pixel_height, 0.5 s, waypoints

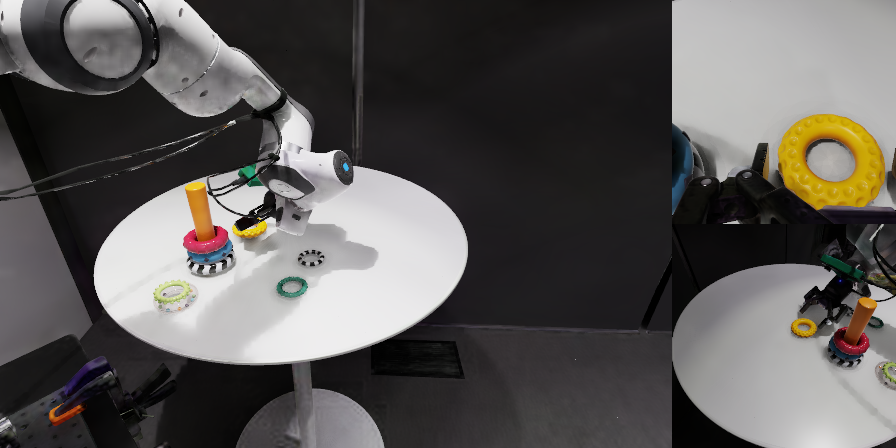R -219 475 859, -68 57 46, 56 0 83, 88. Camera 518, -1 50 87, 100 1 0

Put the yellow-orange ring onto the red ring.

R247222024499501500499
